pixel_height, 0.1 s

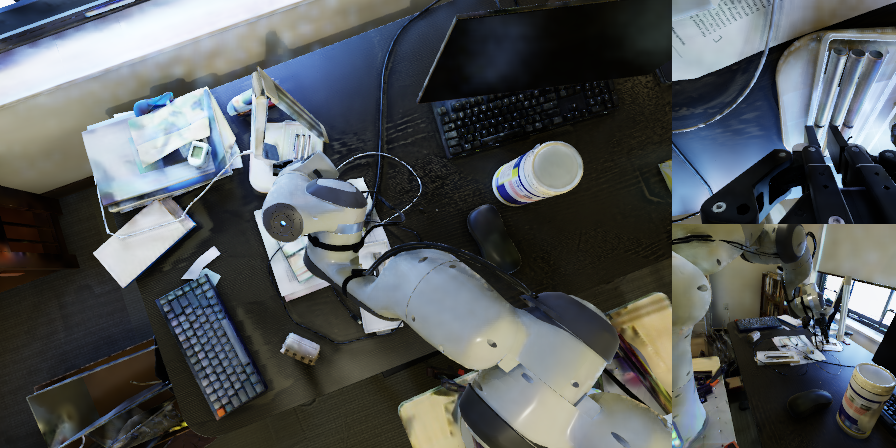R -69 995 230, 5 87 49, -100 1 9, 15. Camera 1048, 0 100 8, 100 0 0

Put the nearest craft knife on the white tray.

R305162041501500500499
